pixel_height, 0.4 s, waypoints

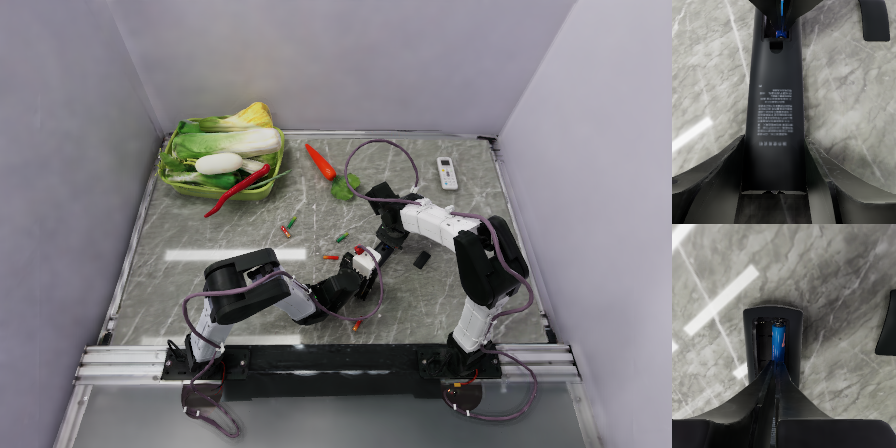R 179 916 509, 24 89 38, 79 4 -61, 5. L 104 935 422, 58 34 74, 78 0 -62, 47. Camera 953, 2 85 52, 100 -2 0

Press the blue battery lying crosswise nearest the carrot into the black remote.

R390230092499496499499 L365272018500500500454
